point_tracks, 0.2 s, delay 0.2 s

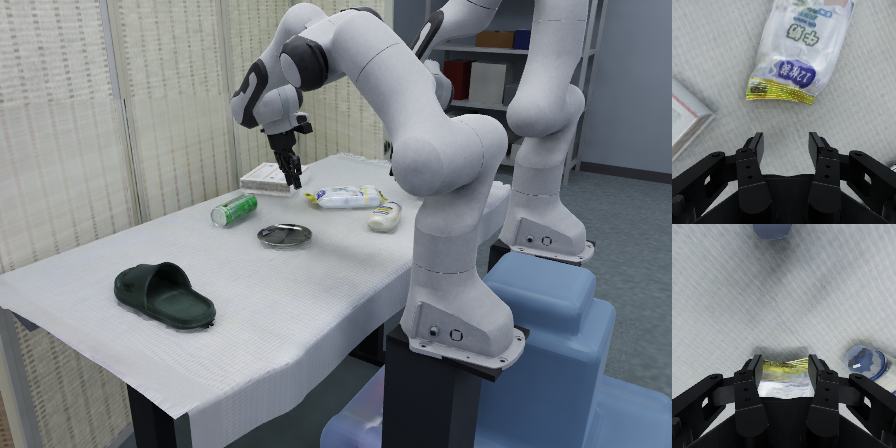R 179 -150 1665, -21 92 33, 20 37 -91, 45. L -123 -122 1614, 21 89 40, 46 27 -84, 45. Camera 573, 0 -93 -37
0: (406.7, 133.9, 1.626)
1: (393.2, 170.2, 1.695)
2: (399.8, 176.5, 1.635)
10: (282.7, 141.9, 1.565)
11: (297.8, 183.8, 1.587)
12: (288.9, 179.2, 1.641)

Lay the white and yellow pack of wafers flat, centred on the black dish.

0: (406.7, 133.9, 1.626)
1: (393.2, 170.2, 1.694)
2: (399.8, 176.5, 1.636)
10: (286.1, 139.0, 1.575)
11: (299.2, 181.3, 1.599)
12: (292.1, 175.2, 1.655)
